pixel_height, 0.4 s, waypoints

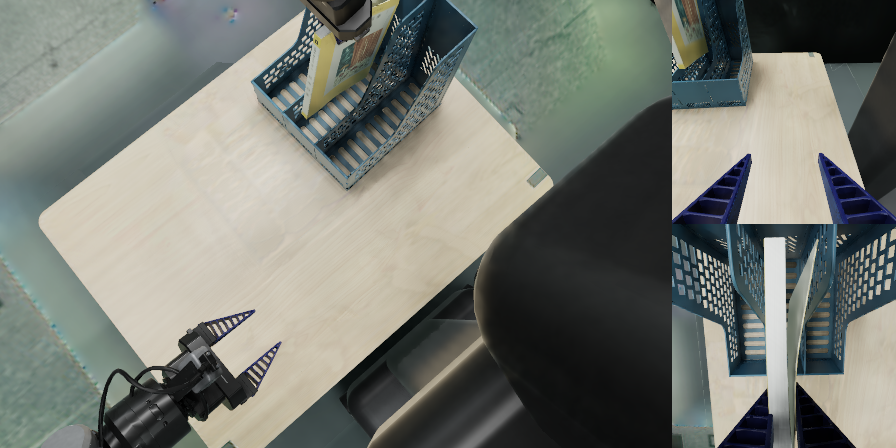R 0 679 388, 11 99 12, 69 1 -73, 18. L -107 785 -21, 70 37 60, 65 -1 -76, 59. Camera 978, 0 99 17, 100 0 0

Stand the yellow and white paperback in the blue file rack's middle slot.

R359040232513501484482 L263330192500500500501
